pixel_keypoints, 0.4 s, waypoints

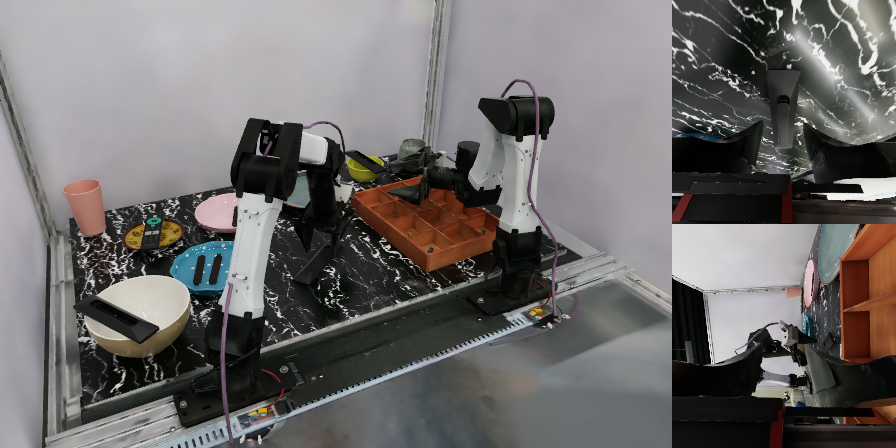R 144 -114 1284, -94 -16 29, 0 87 49, 66. L -33 55 1221, 9 75 66, 91 20 -36, 62. Camera 705, 0 -86 -51

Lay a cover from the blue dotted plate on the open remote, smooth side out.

R606441500559405499557457501 L480490510503553509470541510
